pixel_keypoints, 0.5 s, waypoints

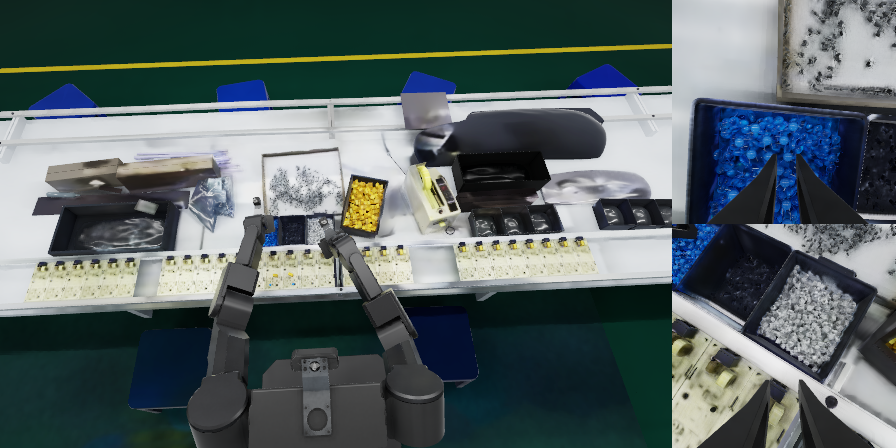R -36 68 1304, -36 -3 93, 82 -48 30, 21. L -282 11 1402, 1 8 100, 99 -16 0, 15. Camera 1329, 0 -43 -90

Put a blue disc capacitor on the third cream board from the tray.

R521497516512497524519493517 L423501500433503500427505500
